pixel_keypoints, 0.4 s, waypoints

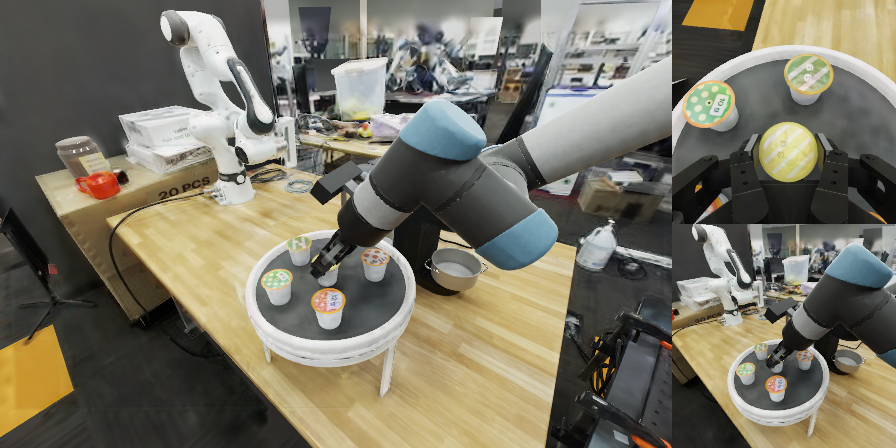R -17 65 474, -46 57 68, 52 -45 72, 47. Camera 533, -4 -86 -51

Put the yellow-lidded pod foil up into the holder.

R527476467486546504494533444
